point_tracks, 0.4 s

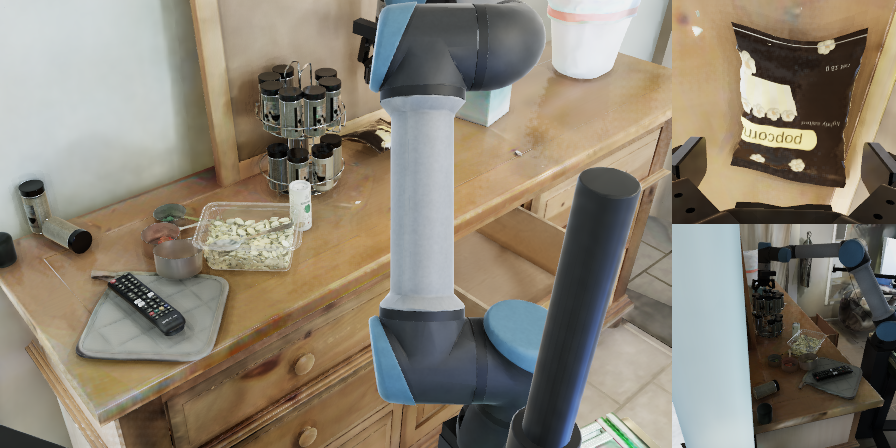R 109 -295 1552, -6 80 60, -78 -41 47, 85. Camera 1083, 0 -82 -57
0: (392.4, 33.7, 1.480)
1: (406.9, 94.9, 1.527)
2: (367.1, 79.5, 1.577)

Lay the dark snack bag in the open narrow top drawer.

0: (388.5, 33.3, 1.486)
1: (403.0, 94.4, 1.533)
2: (364.0, 78.8, 1.584)
